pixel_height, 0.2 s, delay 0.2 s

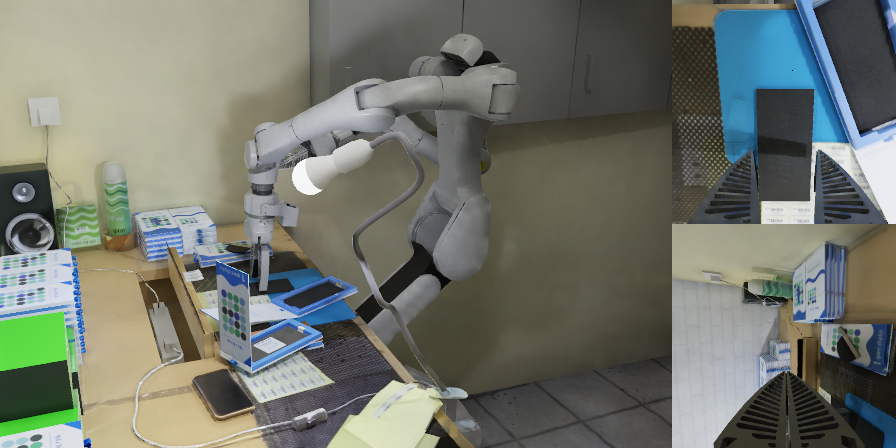R -171 552 1998, -87 38 -32, 36 92 13, 0. L -203 790 1743, -7 100 -3, 35 0 -94, 78. Camera 820, 0 34 94, 100 0 0

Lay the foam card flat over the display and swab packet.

R276166268500500500500 L259281025500500500500
